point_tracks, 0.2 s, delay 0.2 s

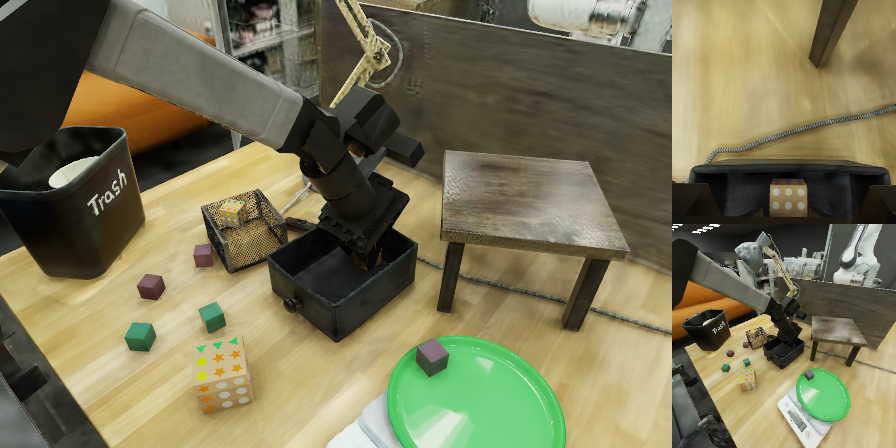R 33 46 654, 39 45 80, 69 43 -58, 41. Camera 468, -2 -80 -60
0: (324.9, 217.6, 0.557)
1: (344.3, 246.3, 0.671)
2: (374.8, 266.0, 0.636)

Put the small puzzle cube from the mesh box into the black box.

0: (276.7, 155.2, 0.490)
1: (300.3, 192.7, 0.610)
2: (341.9, 210.0, 0.576)
